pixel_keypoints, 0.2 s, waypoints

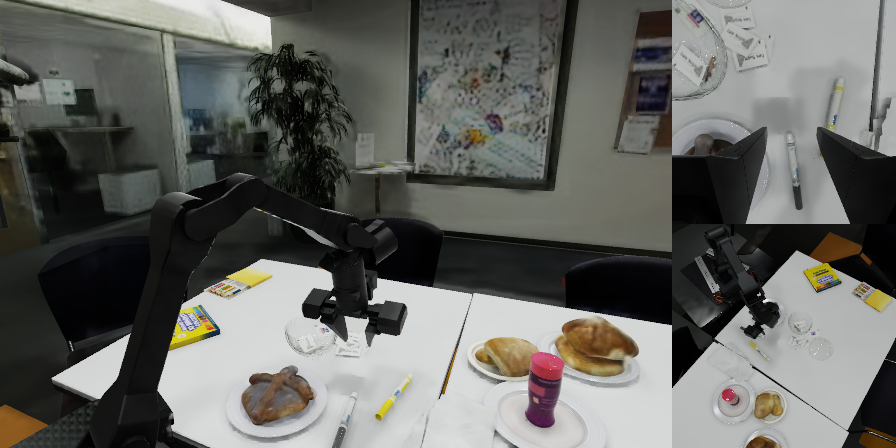R 41 218 765, 13 85 50, 92 9 -39, 45. Camera 538, -2 -96 -28

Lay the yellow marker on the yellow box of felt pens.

R533618472527685475555699467
